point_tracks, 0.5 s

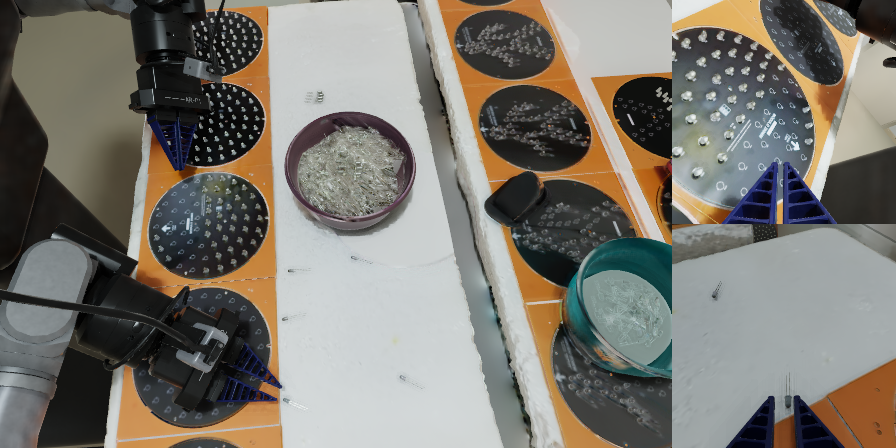R -81 212 579, 85 48 22, -36 83 -42, 14. L -241 -92 700, 15 99 -1, -64 9 -76, 6. Camera 643, 0 -45 -89
0: (185.6, 351.2, 0.553)
1: (278.1, 377.6, 0.587)
2: (266.7, 404.3, 0.572)
10: (167.7, 86.8, 0.701)
11: (171.4, 163.9, 0.690)
12: (186.9, 164.0, 0.710)

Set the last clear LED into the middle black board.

0: (187.7, 353.8, 0.557)
1: (279.1, 380.8, 0.591)
2: (267.8, 406.7, 0.577)
10: (167.8, 86.8, 0.701)
11: (171.6, 163.8, 0.690)
12: (187.0, 163.9, 0.710)
